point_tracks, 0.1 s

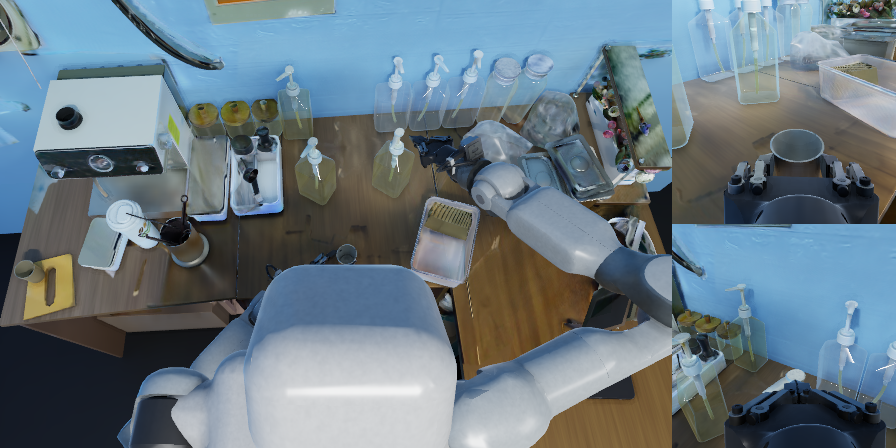R 186 -214 1159, -47 -46 76, 84 -51 21, 0. L 31 92 1304, 66 -45 60, 70 64 -30, 51. Camera 1276, -2 -40 -91
0: (441.9, 154.4, 1.068)
1: (407.8, 139.6, 1.157)
2: (414.3, 135.9, 1.161)
10: (317.4, 279.2, 1.232)
11: (356.1, 265.3, 1.293)
12: (338.0, 248.4, 1.315)

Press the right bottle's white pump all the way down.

0: (441.8, 154.4, 1.068)
1: (407.7, 139.7, 1.157)
2: (414.2, 135.9, 1.161)
10: (317.6, 278.2, 1.227)
11: (350.9, 259.2, 1.295)
12: (343.5, 252.3, 1.303)
